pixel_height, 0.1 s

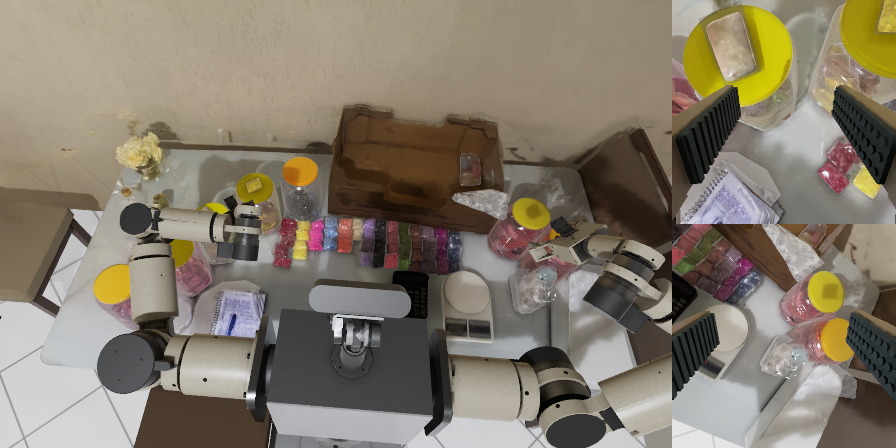R 506 819 471, 5 82 57, 83 -35 44, 76. L -277 1024 641, -34 82 46, 83 3 56, 57. Camera 1280, 2 86 52, 100 -2 0

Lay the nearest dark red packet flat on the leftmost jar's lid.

L234218250499502500501
